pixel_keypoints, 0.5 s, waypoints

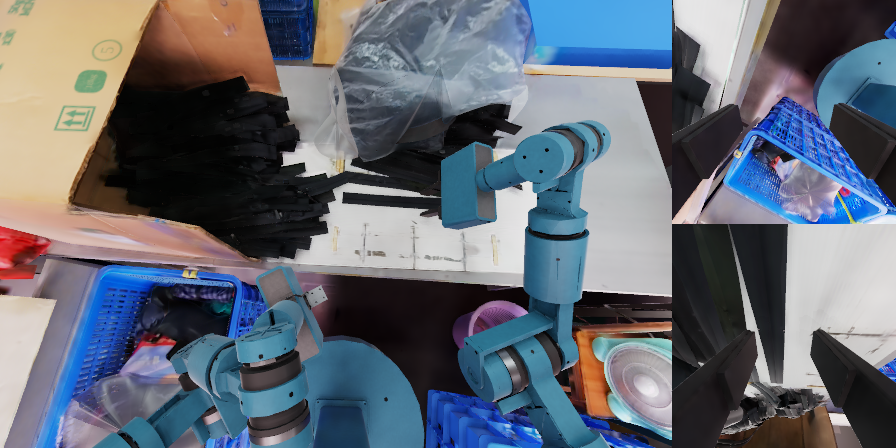R 205 -46 629, -35 19 92, -7 97 -22, 43. L -73 155 561, -3 14 99, 44 89 -12, 72. Camera 633, -2 -30 -95

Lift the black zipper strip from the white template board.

R629445541589460529589485533 L456630500473647500454584500
